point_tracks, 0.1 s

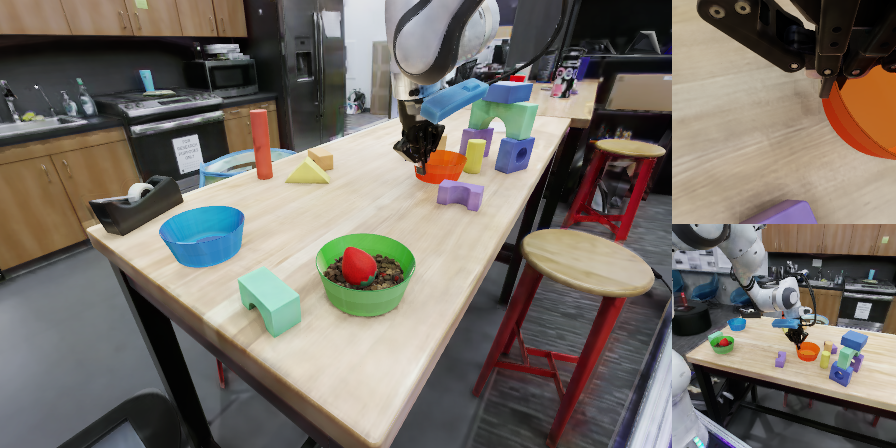R 189 -121 715, 22 78 58, 80 -48 35, 3. Camera 276, -2 -88 -48
0: (418.1, 115.7, 0.645)
1: (418.2, 171.2, 0.711)
2: (425.5, 166.8, 0.719)

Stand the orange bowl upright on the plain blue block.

0: (419.7, 113.7, 0.647)
1: (419.5, 169.1, 0.713)
2: (426.0, 165.3, 0.721)
